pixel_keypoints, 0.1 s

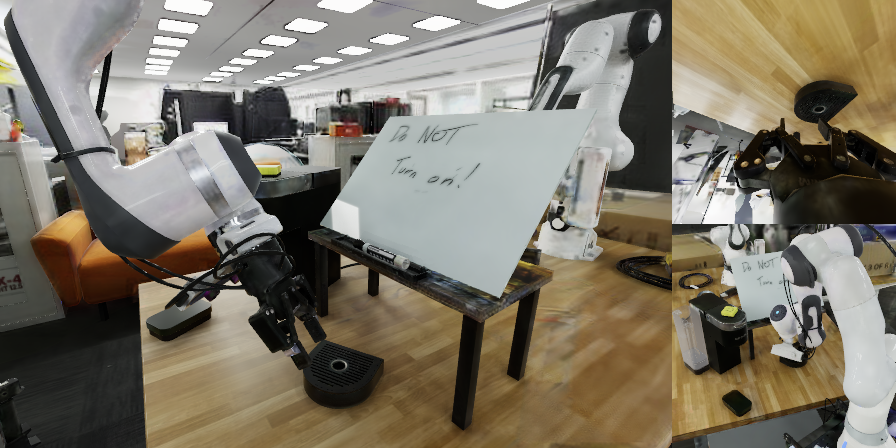R -36 184 490, 50 86 5, 27 -21 94, 63. Camera 405, 0 -96 -28

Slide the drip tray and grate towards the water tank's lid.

R445586516476713522494661525
